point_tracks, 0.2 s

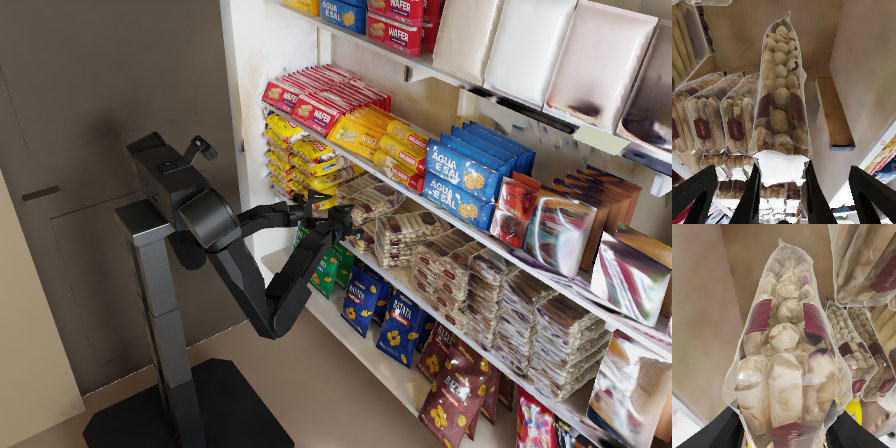R 50 -36 2016, 55 -47 69, 0 83 56, 50. L -25 -52 2038, 97 -14 20, 0 -83 -56, 89. Base. Camera 1321, 0 -83 -56
0: (330.9, 230.3, 1.933)
1: (351.2, 204.1, 1.996)
2: (350.9, 221.8, 2.035)
10: (293.1, 213.3, 2.014)
11: (328.3, 194.6, 2.008)
12: (328.6, 222.0, 2.069)
base: (0.000, 0.000, 0.000)

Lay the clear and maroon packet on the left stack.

0: (330.9, 230.3, 1.932)
1: (351.2, 204.9, 1.998)
2: (350.9, 221.2, 2.034)
10: (295.0, 213.7, 2.005)
11: (330.3, 194.8, 1.998)
12: (330.8, 222.4, 2.058)
